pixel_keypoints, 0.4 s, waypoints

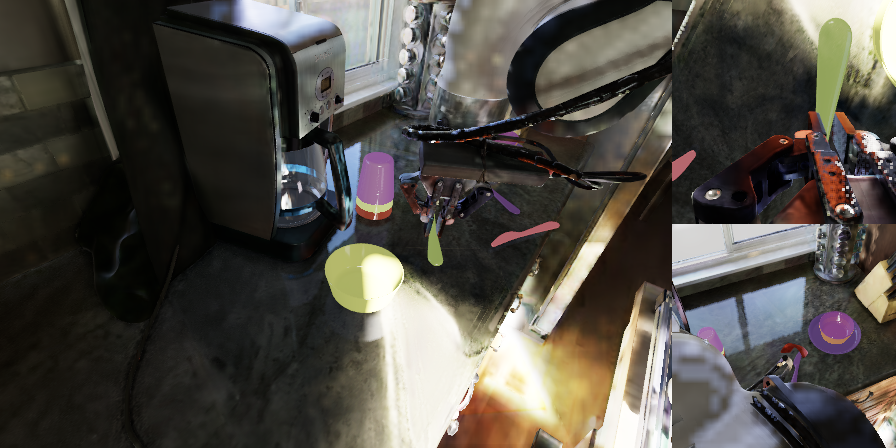R 154 5 560, -5 78 63, -99 -11 6, 15. Camera 430, 2 -79 -61

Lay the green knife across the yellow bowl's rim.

R538445419538551426525548427
